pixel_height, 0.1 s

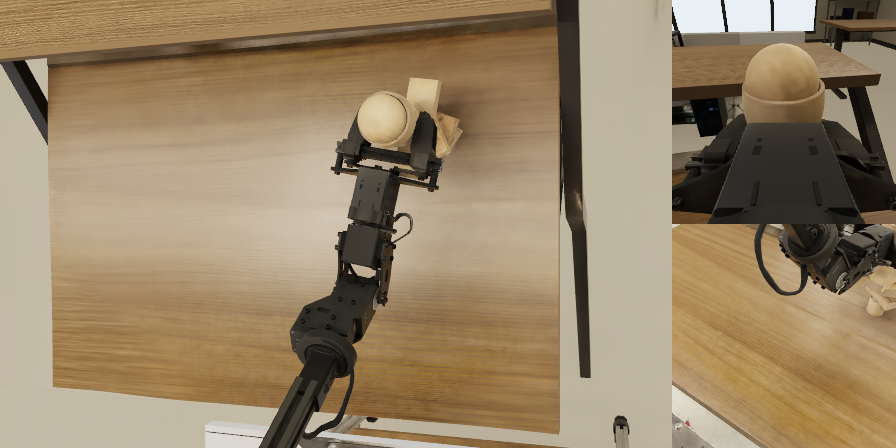R -180 679 74, 18 12 98, 98 -1 -18, 43. Camera 807, -33 94 -3, 94 33 0

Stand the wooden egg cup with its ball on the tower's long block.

R404120123500501501493
